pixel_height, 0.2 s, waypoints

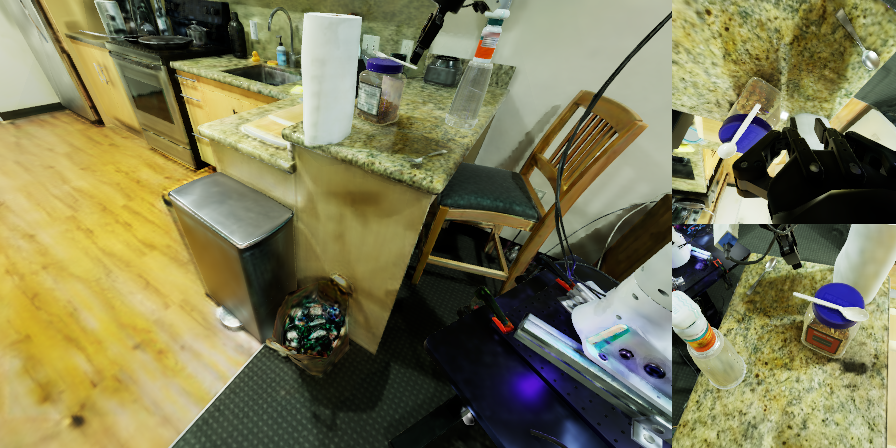R 217 114 823, -35 94 7, -20 0 -98, 33. Camera 319, 4 65 76, 100 -6 0

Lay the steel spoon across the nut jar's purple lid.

R425070188502481498499
